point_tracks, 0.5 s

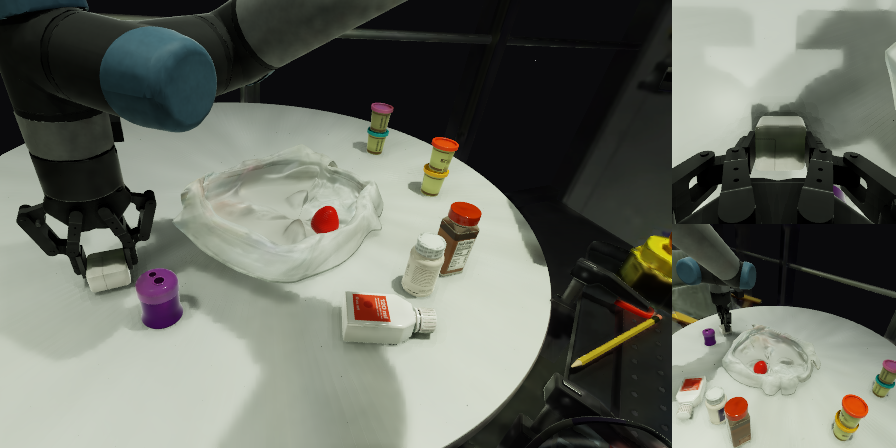R -287 44 487, -12 81 58, 89 -16 42, 40. Camera 383, 12 -81 -57
0: (81.9, 174.7, 0.418)
1: (78.0, 264.3, 0.474)
2: (132.7, 254.6, 0.500)

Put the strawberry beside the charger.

0: (81.8, 170.5, 0.415)
1: (67.1, 263.1, 0.467)
2: (142.4, 249.9, 0.501)
